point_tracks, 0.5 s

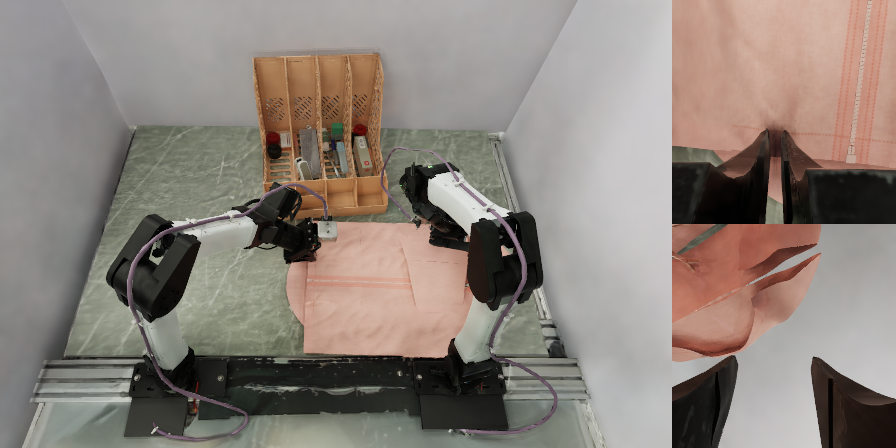R 337 32 930, 70 38 61, 36 -92 15, 55. L -56 79 1011, 70 33 63, 7 85 -52, 6. Camera 947, 3 -52 -86
0: (456.0, 217.9, 0.857)
1: (478.3, 253.4, 0.924)
2: (488.4, 223.0, 0.935)
10: (275.1, 241.3, 0.935)
11: (313.7, 260.6, 1.004)
12: (313.3, 251.1, 1.018)

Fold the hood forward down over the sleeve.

0: (500.8, 220.5, 0.808)
1: (494.7, 253.7, 0.903)
2: (504.9, 234.6, 0.914)
10: (275.0, 241.2, 0.935)
11: (313.6, 259.3, 1.006)
12: (313.2, 252.1, 1.016)
